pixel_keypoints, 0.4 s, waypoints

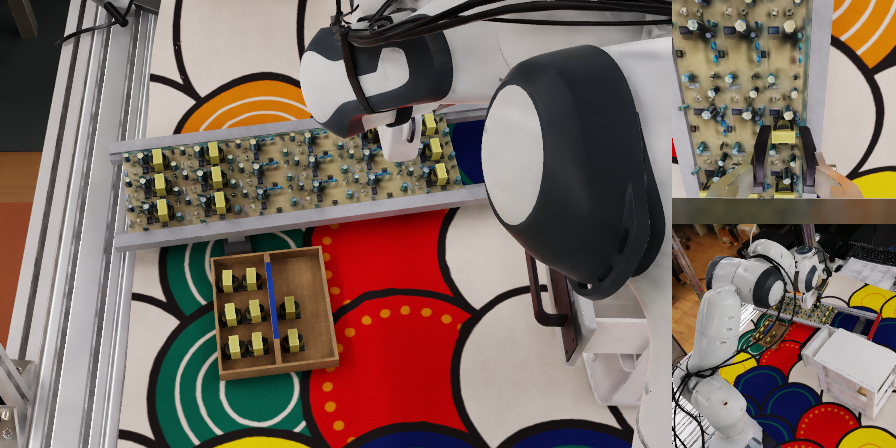R 50 -120 1053, -5 44 90, -17 -89 43, 22. Camera 892, 2 -54 -84

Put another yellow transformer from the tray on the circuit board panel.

R538275453533388457527348456
